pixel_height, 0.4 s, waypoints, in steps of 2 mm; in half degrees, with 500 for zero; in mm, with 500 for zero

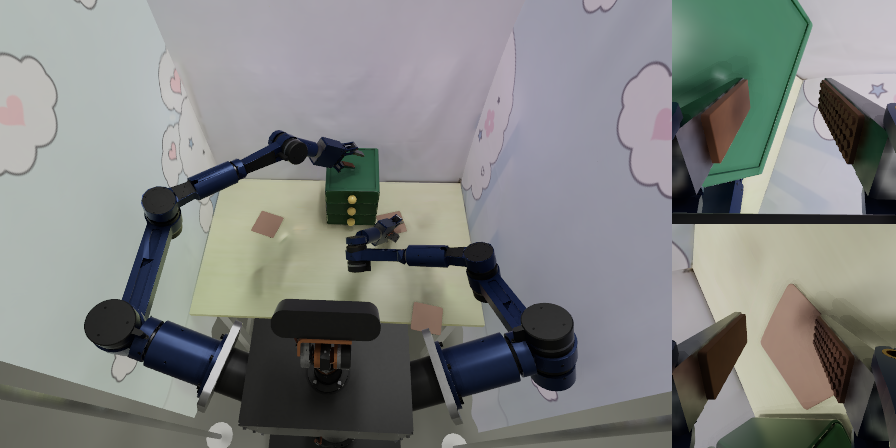R 210 1234 745, 50 67 54, -48 74 -47, 45. L 54 1000 871, 68 64 35, 57 -77 30, 46. Camera 1282, -1 85 52, 100 1 0

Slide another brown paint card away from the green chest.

R394213029502486495501 L356161140500501500499
